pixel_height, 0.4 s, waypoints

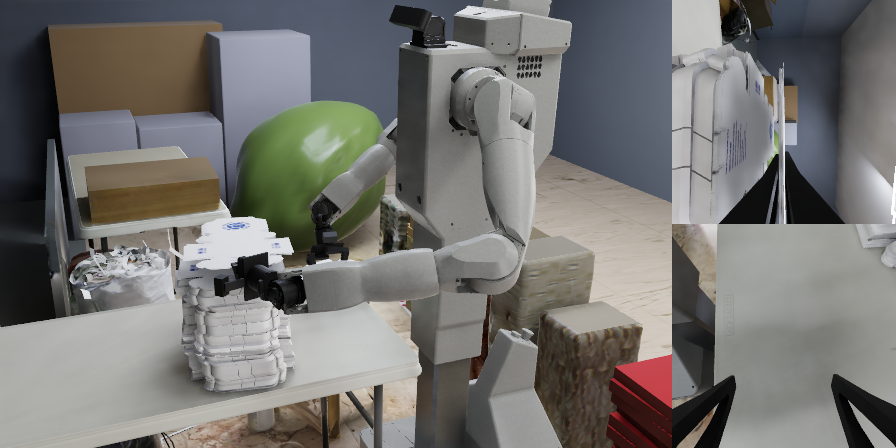R -17 926 2081, 15 71 -69, -98 2 -19, 84. L -234 679 1573, -62 5 78, -1 -100 5, 5. Camera 1009, 0 34 94, 100 0 0

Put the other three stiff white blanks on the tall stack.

R331274083499500501499 L226268326500500500495
